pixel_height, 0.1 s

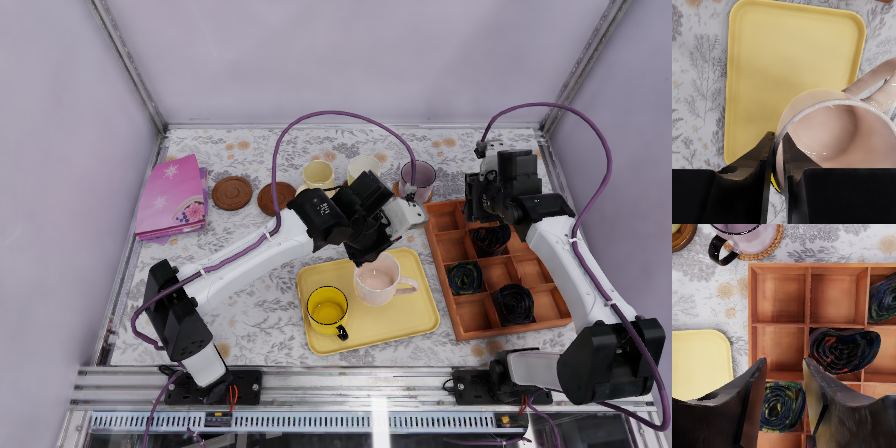R 293 786 515, -13 73 68, 99 2 17, 32. L 67 764 391, 53 83 19, 33 0 -94, 7. Camera 976, -1 86 52, 100 1 0

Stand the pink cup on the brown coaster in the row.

R475213168492505497501 L374255208499500500493
